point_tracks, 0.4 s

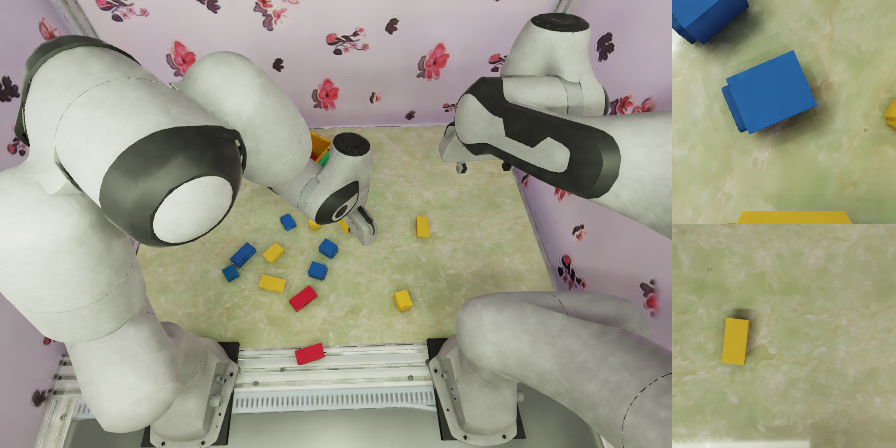R 296 -114 688, 3 52 85, 100 -6 0, 78. L 27 -7 880, -1 50 87, -53 -74 42, 42. Camera 851, 0 -51 -86
0: (509.2, 119.4, 0.586)
1: (460.3, 167.8, 0.688)
2: (509.5, 164.9, 0.688)
10: (348.5, 194.3, 0.776)
11: (340.2, 212.6, 0.893)
12: (353.4, 230.5, 0.867)

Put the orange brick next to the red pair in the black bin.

10: (333.5, 171.3, 0.769)
11: (330.7, 194.2, 0.883)
12: (337.4, 207.6, 0.864)
